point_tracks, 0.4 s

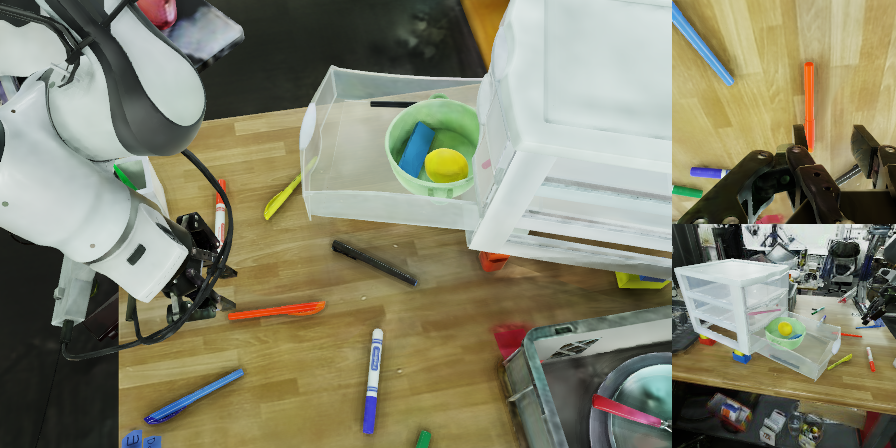R -142 84 729, 40 41 82, -3 -89 46, 33. Camera 777, 1 -47 -88
0: (163.5, 256.0, 0.631)
1: (223.4, 309.8, 0.717)
2: (225.7, 270.7, 0.741)

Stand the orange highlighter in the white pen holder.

0: (166.4, 256.2, 0.630)
1: (227.9, 309.5, 0.716)
2: (228.6, 271.0, 0.741)
